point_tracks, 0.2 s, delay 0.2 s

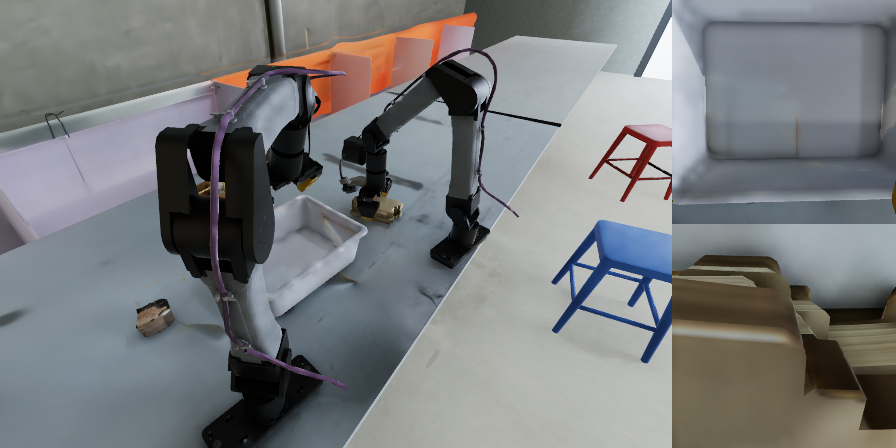R 117 -45 1043, 3 82 58, 39 -54 74, 93. L -108 -53 680, -20 58 79, 67 -50 55, 93. Camera 601, 0 -80 -60
0: (375.9, 173.9, 0.973)
1: (368.5, 219.2, 1.001)
2: (380.0, 200.3, 1.085)
10: (287.0, 151.9, 0.585)
11: (302.3, 184.8, 0.710)
12: (259.1, 211.1, 0.649)

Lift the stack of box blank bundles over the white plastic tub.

0: (374.8, 173.4, 0.976)
1: (365.6, 218.2, 1.005)
2: (378.2, 199.6, 1.088)
10: (286.9, 151.9, 0.585)
11: (302.3, 184.7, 0.710)
12: (259.1, 211.0, 0.649)
